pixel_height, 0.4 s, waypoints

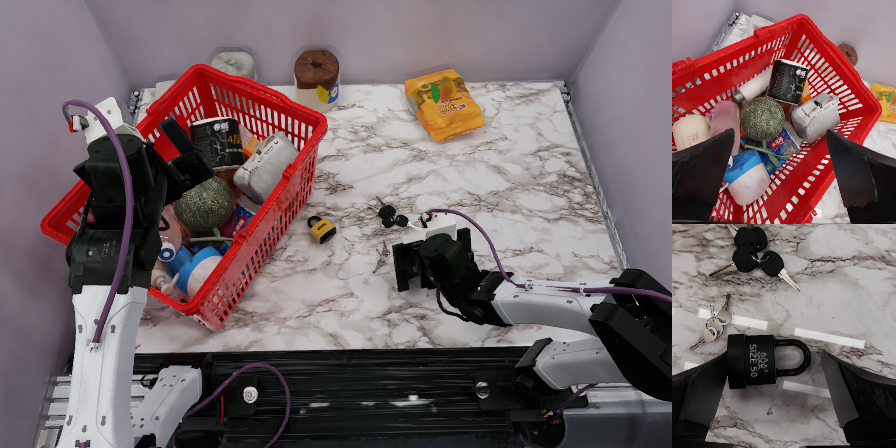R 179 910 423, -20 60 77, 97 -2 26, 104. L -265 607 444, -18 38 91, 90 -31 30, 104. Camera 938, 0 87 49, 100 0 0

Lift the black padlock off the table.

R420262020501496501501 L167166331
